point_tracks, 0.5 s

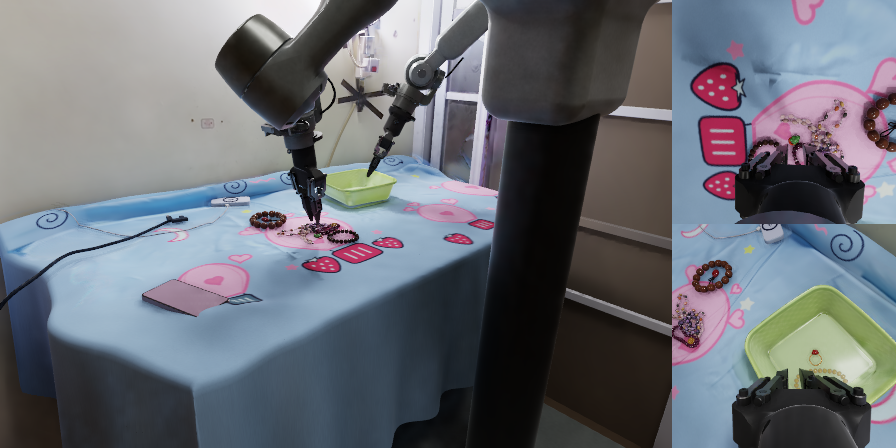R 93 -141 1277, -45 88 17, 5 -17 98, 17. L -49 -14 1016, 13 88 45, -66 -26 70, 22. Camera 391, 0 -94 -35
0: (389.5, 134.5, 1.257)
1: (369.4, 173.9, 1.259)
2: (369.1, 173.1, 1.296)
10: (305.7, 167.0, 0.962)
11: (308.4, 215.4, 1.030)
12: (320.2, 220.1, 1.001)

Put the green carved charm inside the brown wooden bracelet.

0: (390.2, 127.8, 1.250)
1: (370.0, 167.5, 1.253)
2: (369.7, 166.9, 1.289)
10: (305.9, 167.3, 0.962)
11: (308.8, 215.8, 1.030)
12: (320.4, 220.4, 1.001)
